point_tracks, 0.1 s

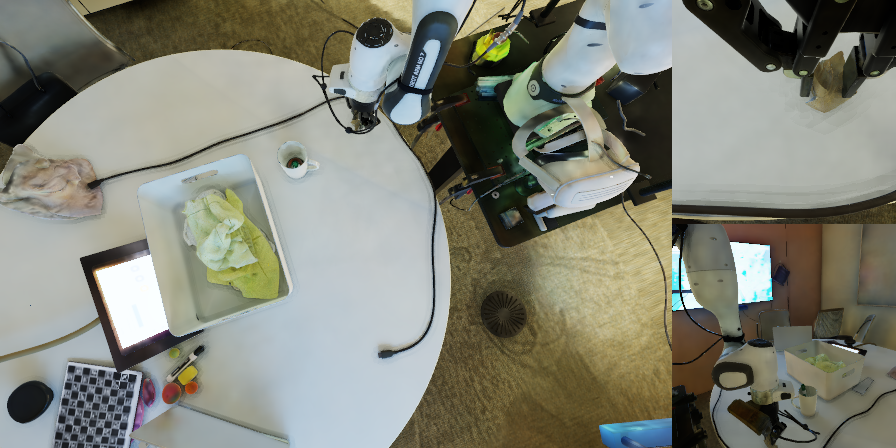R 69 -302 972, -1 19 98, -59 -79 15, 28. Camera 949, 0 -19 -98
0: (363.4, 98.1, 0.854)
1: (364.4, 127.3, 0.968)
2: (354.6, 115.2, 0.975)

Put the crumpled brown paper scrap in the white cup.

0: (359.2, 87.3, 0.789)
1: (359.2, 115.3, 0.905)
2: (353.5, 111.0, 0.908)
